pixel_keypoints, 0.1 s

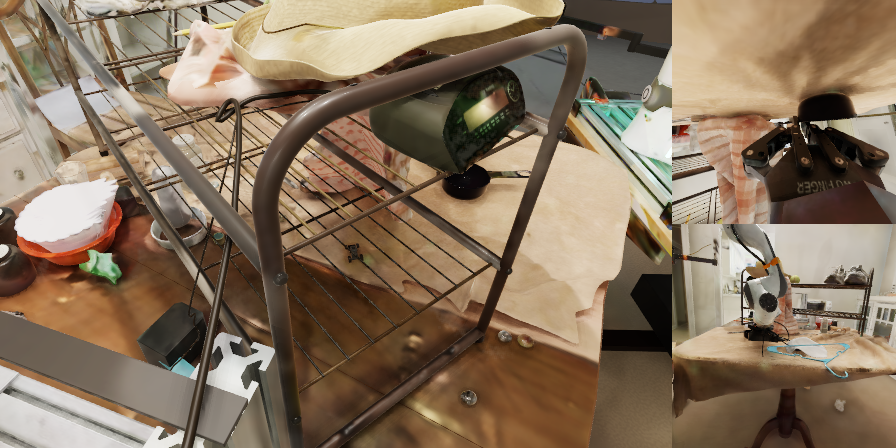R 206 -104 823, -26 92 -29, 93 16 -33, 8. Camera 496, 0 -77 -64

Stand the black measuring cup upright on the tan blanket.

R622341498598417497622421490
